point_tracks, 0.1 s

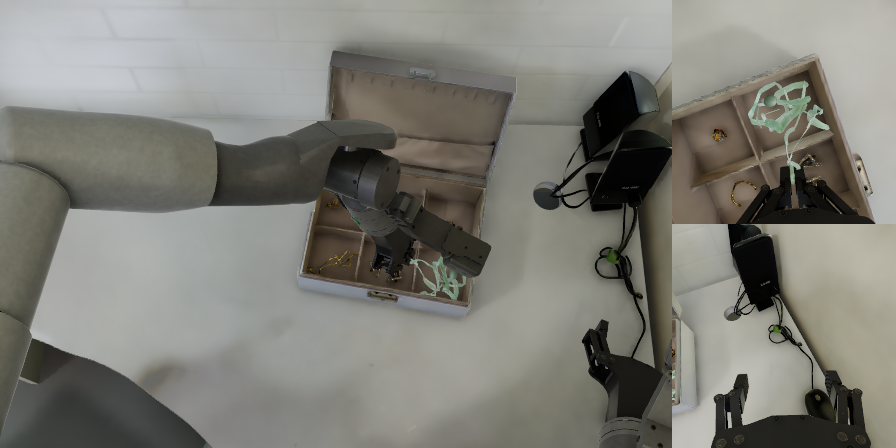R 328 131 911, 32 -52 79, 92 37 -12, 72. L 93 43 1107, 28 39 88, -45 86 -23, 4. Camera 1119, 0 -32 -95
0: (632.8, 422.3, 0.816)
1: (596.1, 327.8, 0.917)
2: (677.8, 360.8, 0.906)
10: (385.1, 221.1, 1.002)
11: (402.2, 264.5, 1.104)
12: (410.2, 248.5, 1.110)

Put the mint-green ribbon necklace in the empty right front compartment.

0: (632.7, 422.3, 0.816)
1: (596.1, 327.8, 0.917)
2: (677.8, 360.8, 0.906)
10: (385.2, 221.4, 1.002)
11: (403.0, 263.6, 1.104)
12: (409.9, 249.8, 1.109)
